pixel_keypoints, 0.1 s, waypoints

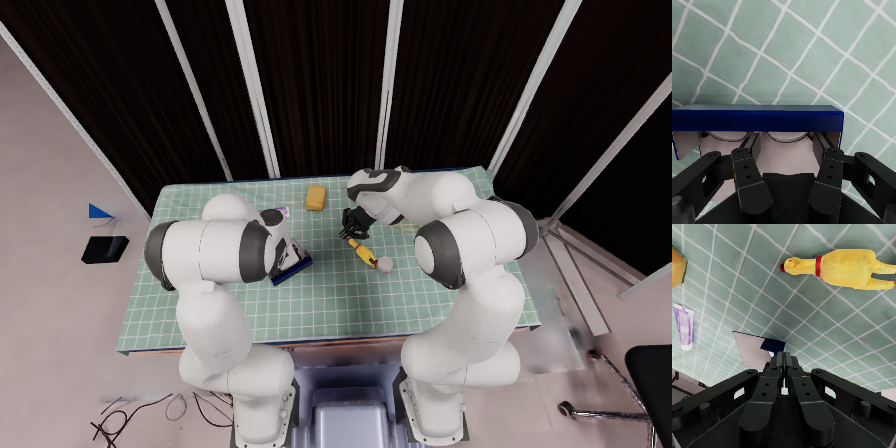R 29 35 1240, -55 54 63, 55 81 -21, 1. L -195 156 1287, -4 53 85, -82 47 -33, 55. Camera 1187, -2 -56 -83

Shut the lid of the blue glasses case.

R530486500508514499509517501 L441533487437564489453550487
